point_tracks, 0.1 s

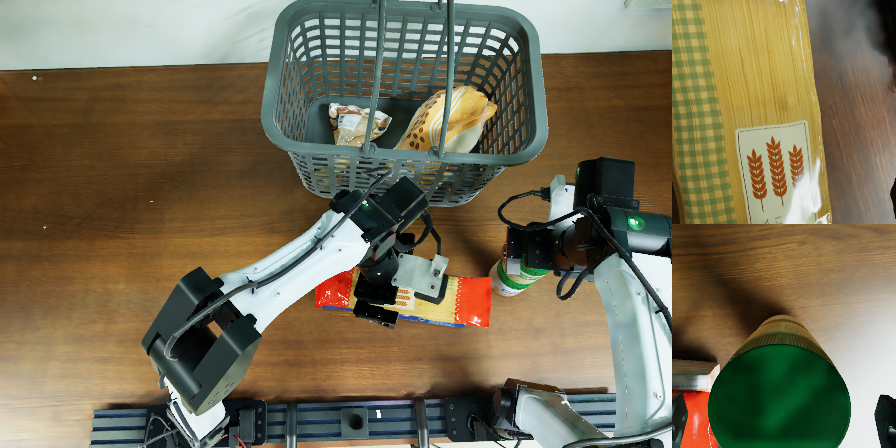R 321 52 755, 3 13 99, 100 8 -4, 101. L 101 115 799, 36 57 74, -27 82 -50, 113. Camera 894, -1 -36 -93
0: (574.7, 252.0, 0.636)
1: (500.4, 253.9, 0.757)
2: (577.9, 260.3, 0.753)
10: (375.4, 255.7, 0.709)
11: (388.1, 330.0, 0.765)
12: (404.4, 258.6, 0.832)

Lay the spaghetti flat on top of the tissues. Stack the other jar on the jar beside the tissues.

0: (593.5, 241.7, 0.601)
1: (512.4, 244.5, 0.723)
2: (594.0, 251.0, 0.718)
10: (358.6, 247.1, 0.652)
11: (380.6, 323.3, 0.714)
12: (393.5, 244.0, 0.774)
